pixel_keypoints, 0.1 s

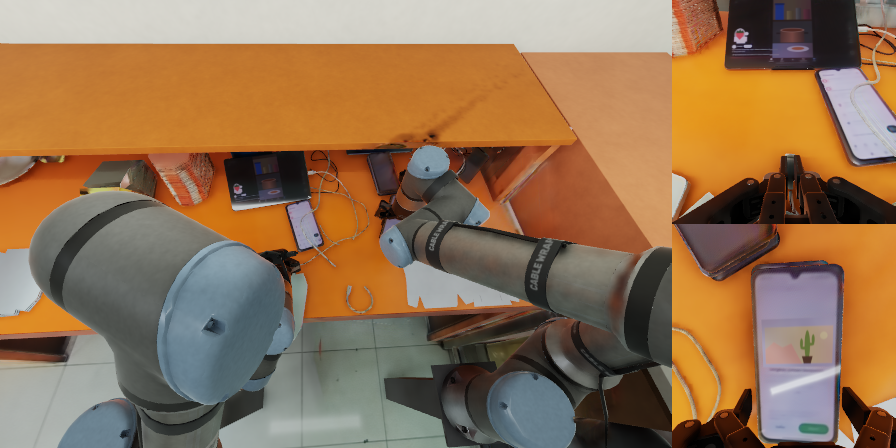R 186 9 835, -2 44 90, 95 30 -13, 87. L -172 97 788, -19 -34 92, 98 -17 13, 10. Camera 759, 3 -49 -87

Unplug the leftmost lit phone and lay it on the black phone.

R571471479543493482581510480 L440583500449548501433553498
